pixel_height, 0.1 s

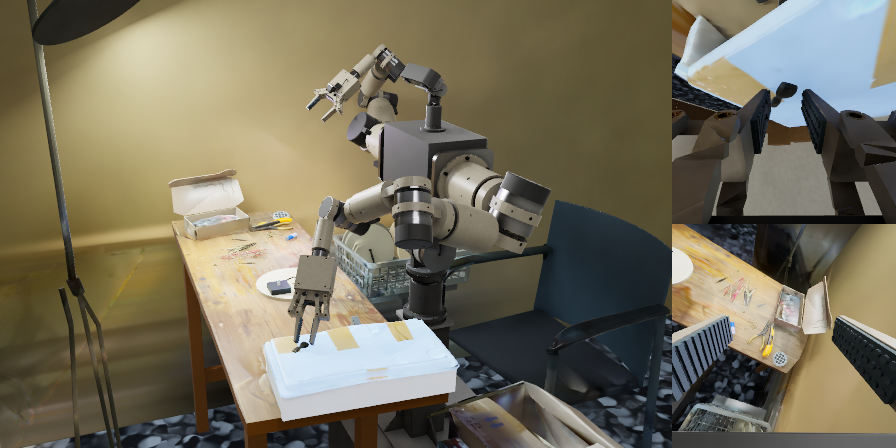R -71 444 2307, -71 64 -30, -61 -34 71, 76. L -68 733 1298, -16 71 -69, 97 0 -23, 26. Camera 835, 0 34 94, 100 0 0

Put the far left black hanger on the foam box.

L305335105500500500506
